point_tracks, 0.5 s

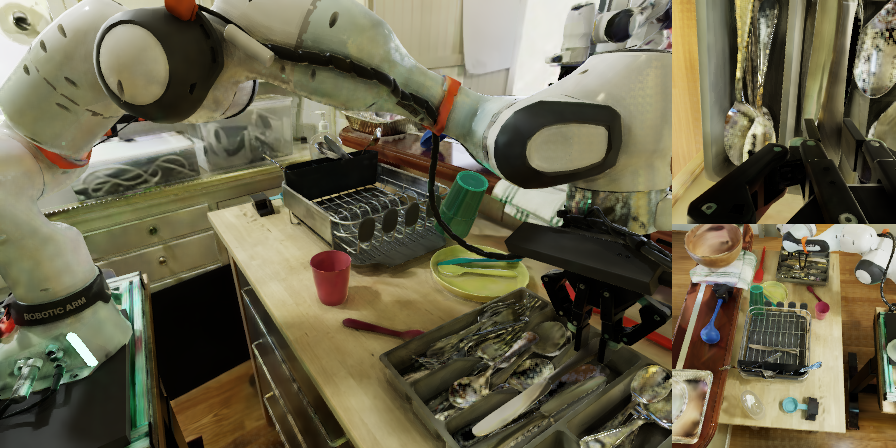R 331 158 448, 12 94 31, -50 -21 84, 20. Camera 428, -5 -90 -44
0: (604.1, 262.2, 0.410)
1: (610.7, 355.0, 0.431)
2: (576.2, 339.2, 0.464)

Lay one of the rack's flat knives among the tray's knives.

0: (598.7, 283.6, 0.423)
1: (597.6, 368.8, 0.451)
2: (580.4, 360.3, 0.468)
